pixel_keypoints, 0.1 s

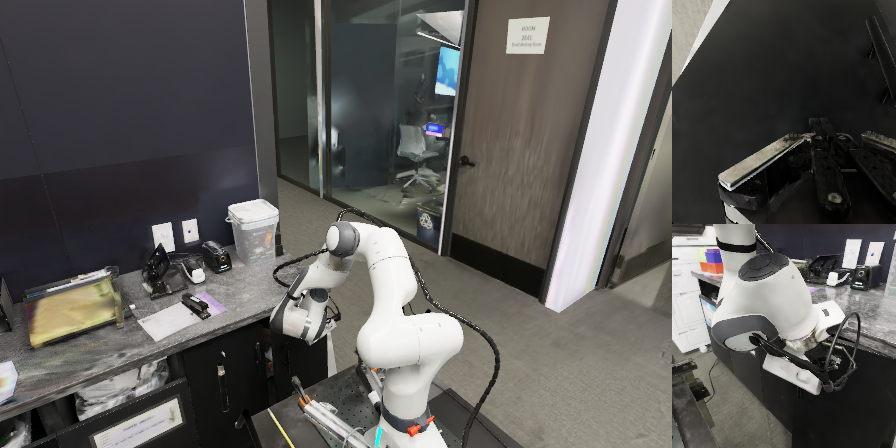R -161 434 1619, -30 57 77, -73 38 -56, 1. Camera 923, 0 -92 -40

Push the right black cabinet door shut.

R464639510458654509456656513
